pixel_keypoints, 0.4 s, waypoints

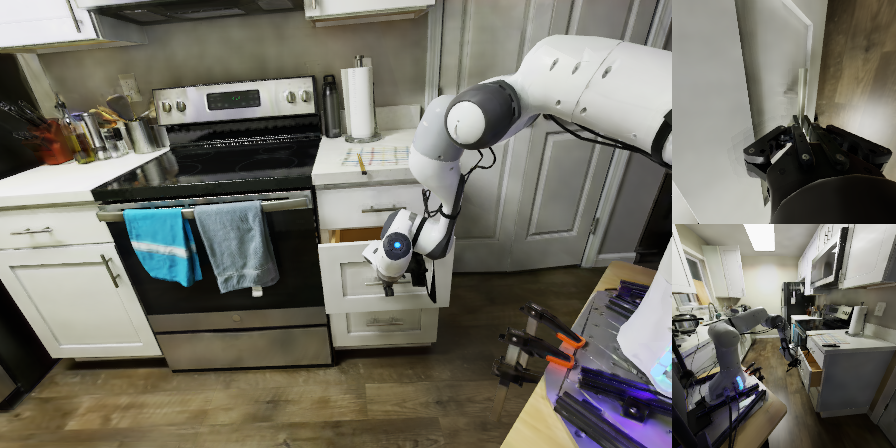R 170 199 1105, 6 43 90, 3 90 -43, 13. Camera 321, -7 -89 -44

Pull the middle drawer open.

R555592434552601439552610443
